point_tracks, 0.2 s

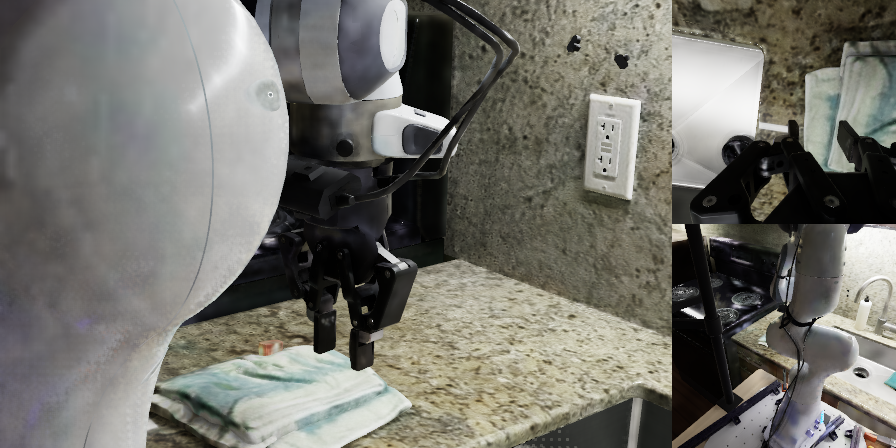R 6 105 769, -1 96 27, -70 -20 69, 41. Camera 409, 0 -96 -28
0: (345.2, 210.9, 0.737)
1: (368.8, 358.7, 0.748)
2: (318.1, 337.3, 0.790)

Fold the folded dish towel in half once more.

0: (344.6, 220.8, 0.746)
1: (368.8, 366.3, 0.758)
2: (319.0, 344.9, 0.800)
